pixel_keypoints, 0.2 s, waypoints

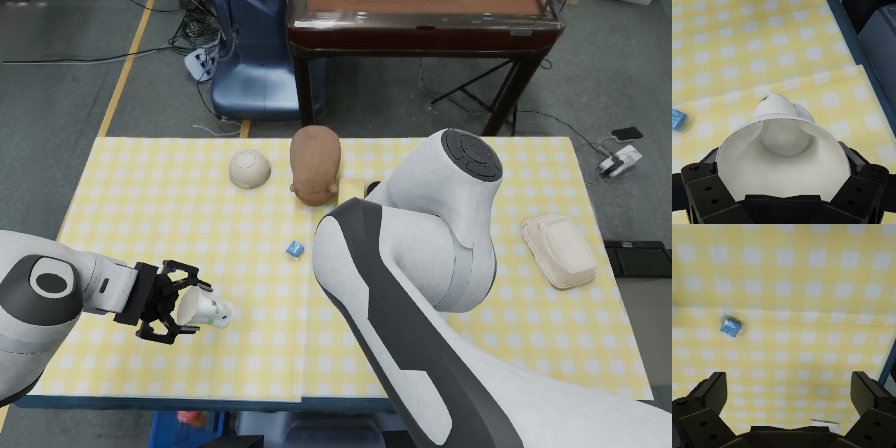R 13 59 618, -36 39 85, 4 92 -40, 85. L -258 160 677, 63 37 68, -22 93 -30, 67. Camera 867, 0 -40 -92

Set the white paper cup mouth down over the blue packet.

R510496536483495529485578531 L297573540357632513371561516
